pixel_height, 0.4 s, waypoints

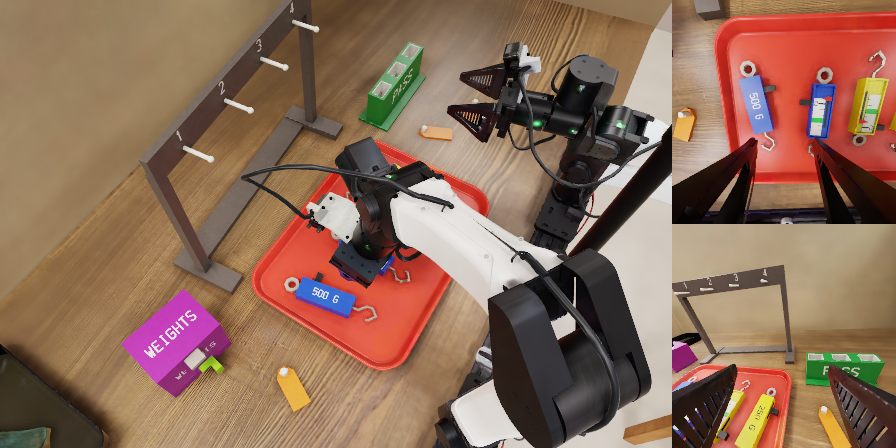R 209 596 611, -93 4 36, 36 11 92, 93. L 33 687 343, -20 97 14, 55 -1 83, 57. Camera 794, 0 86 51, 100 0 0

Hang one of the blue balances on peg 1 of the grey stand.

L370240080484507479499
